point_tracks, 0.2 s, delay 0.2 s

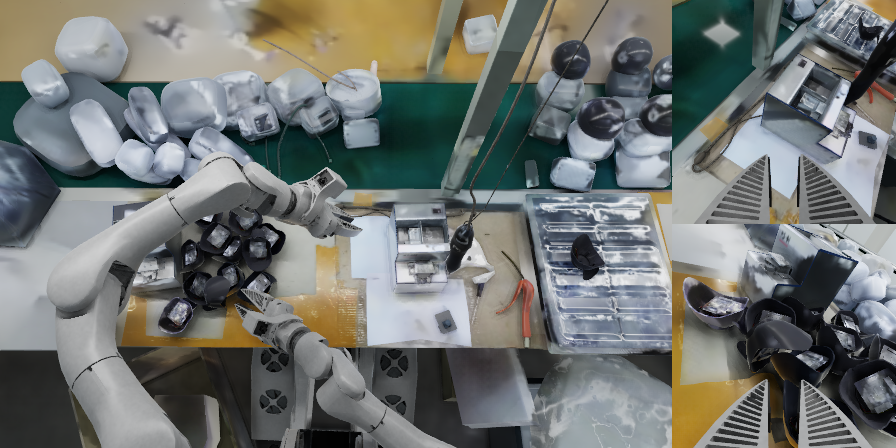R -231 189 1238, -63 -27 72, 39 -92 0, 30. L 38 3 1146, 56 20 81, 50 69 -52, 29. Camera 1263, 0 -40 -92
0: (269.6, 319.1, 1.152)
1: (240.0, 308.8, 1.239)
2: (247.7, 290.3, 1.238)
10: (322.2, 214.5, 1.050)
11: (357.9, 232.8, 1.134)
12: (346.9, 218.1, 1.159)

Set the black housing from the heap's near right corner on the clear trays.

0: (270.2, 318.5, 1.153)
1: (242.7, 302.5, 1.239)
2: (245.9, 295.2, 1.239)
10: (322.2, 214.4, 1.050)
11: (358.1, 233.0, 1.133)
12: (346.7, 217.8, 1.160)
